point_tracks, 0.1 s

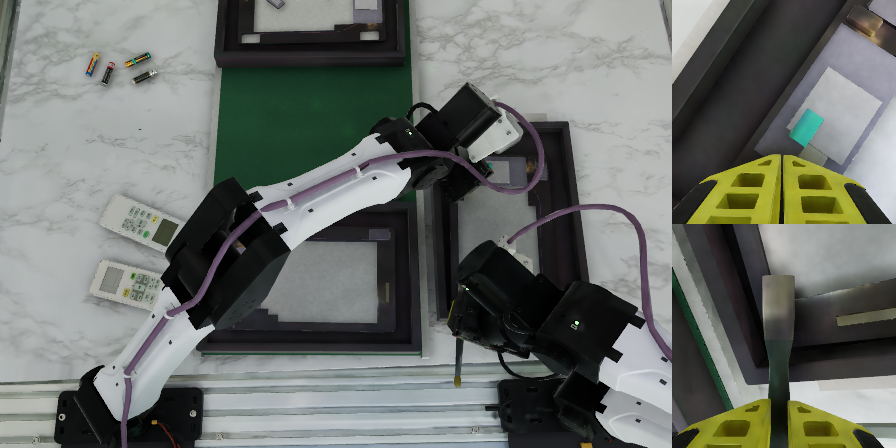R 174 130 796, -26 15 95, 91 36 19, 8. L 202 -90 885, 51 -3 86, 51 81 -28, 0. Camera 856, -3 -30 -95
0: (512.4, 321.1, 0.681)
1: (455.1, 316.8, 0.793)
2: (473.3, 323.6, 0.798)
10: (441.5, 159.2, 0.782)
11: (473.8, 169.6, 0.882)
12: (466.1, 159.2, 0.887)

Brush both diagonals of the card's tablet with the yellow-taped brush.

0: (512.5, 331.3, 0.678)
1: (459.5, 326.8, 0.791)
2: (472.4, 332.1, 0.794)
10: (440.4, 162.7, 0.798)
11: (470.9, 171.5, 0.900)
12: (463.3, 161.3, 0.905)
